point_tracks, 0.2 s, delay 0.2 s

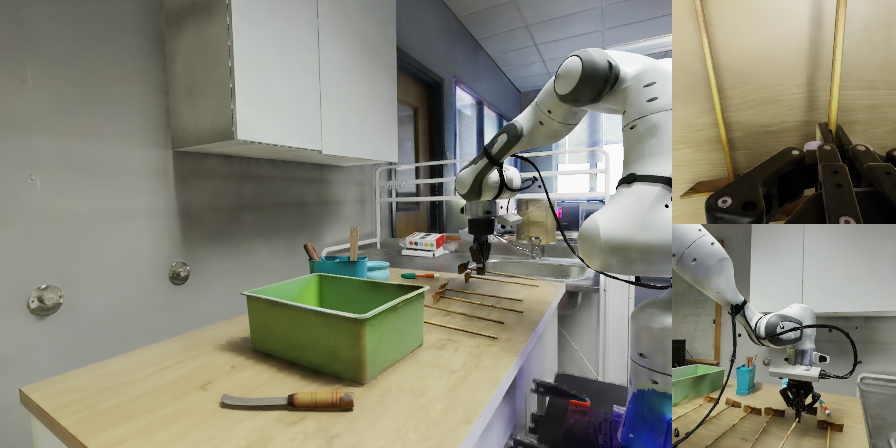R 449 146 1196, 2 100 7, -63 7 -77, 6. Camera 292, -4 -100 -6
0: (480.9, 232.4, 1.187)
1: (482.2, 270.2, 1.206)
2: (479.4, 271.6, 1.185)

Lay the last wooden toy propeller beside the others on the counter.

0: (478.7, 242.6, 1.182)
1: (481.4, 279.9, 1.207)
2: (476.8, 282.7, 1.171)
